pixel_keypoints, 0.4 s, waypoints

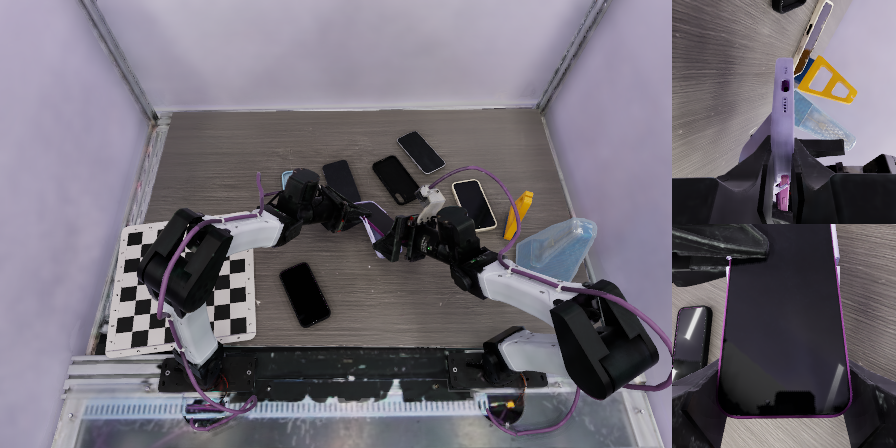R 122 39 964, -64 -30 70, 76 -14 64, 75. L 63 -24 985, 74 -13 65, 30 -81 -51, 11. Camera 953, -2 -48 -87

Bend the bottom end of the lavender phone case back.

R598551495538529490570517500 L488493499529478501526488495
